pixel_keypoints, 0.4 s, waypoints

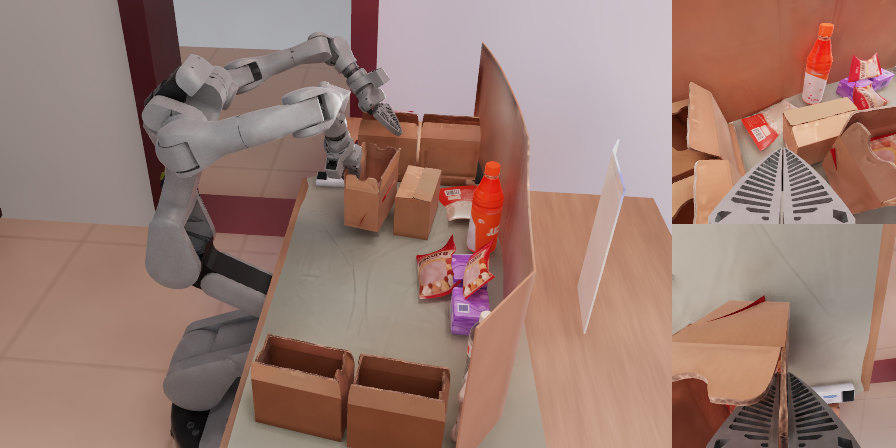R 52 -131 2116, 21 51 84, -94 -14 32, 7. L 205 -304 2251, 61 79 4, -56 47 -68, 0. Camera 1256, 0 -83 -56

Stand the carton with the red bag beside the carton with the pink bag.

R522410519531444519525443517 L540320500560365500563361500
